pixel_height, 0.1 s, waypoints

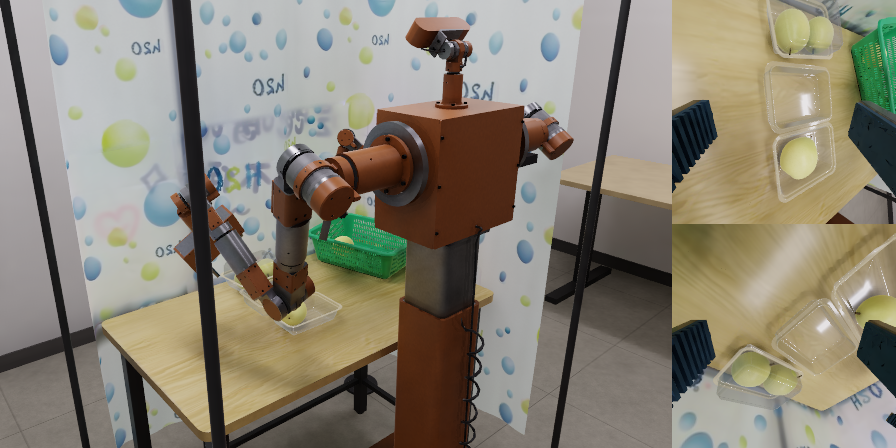R -34 618 1617, -23 96 -18, -2 -19 -98, 87. L -284 608 1390, 20 75 63, 70 -56 44, 80. Camera 802, 0 34 94, 100 0 0

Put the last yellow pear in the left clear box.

R331226184494536492501 L227260194499500500499
